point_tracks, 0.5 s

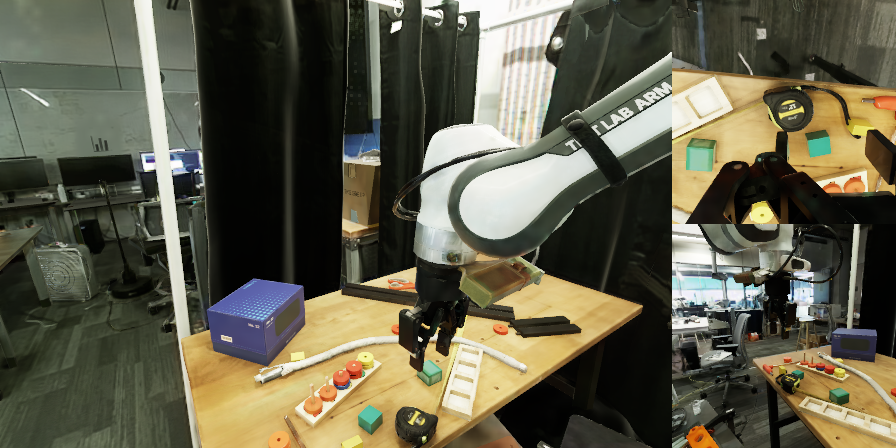R 146 207 512, -4 97 25, -79 12 -60, 57. Camera 527, -5 -96 -27
0: (439.1, 286.1, 0.482)
1: (444.5, 348.4, 0.535)
2: (413.5, 366.3, 0.489)

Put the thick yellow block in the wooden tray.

0: (354.8, 353.2, 0.507)
1: (376.8, 407.0, 0.555)
2: (335.3, 425.9, 0.522)
